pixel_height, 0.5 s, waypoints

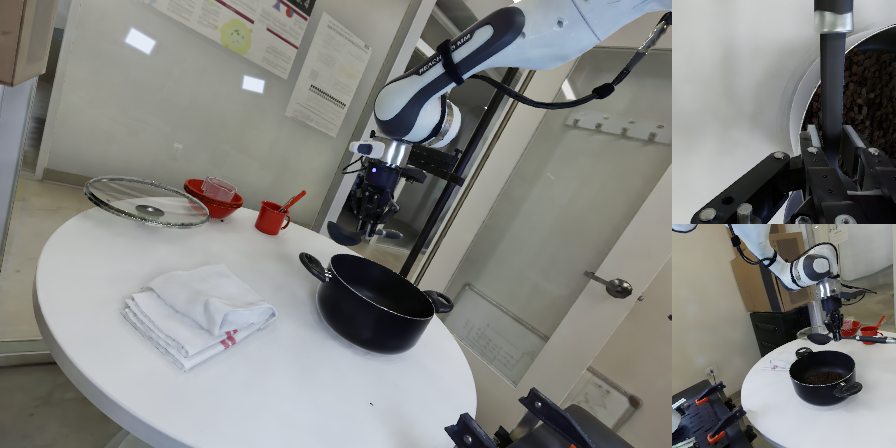R 146 164 734, 15 99 -1, 74 -12 -67, 20. Camera 336, 10 23 97, 92 -40 0

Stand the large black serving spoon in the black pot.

R395256156527494479480
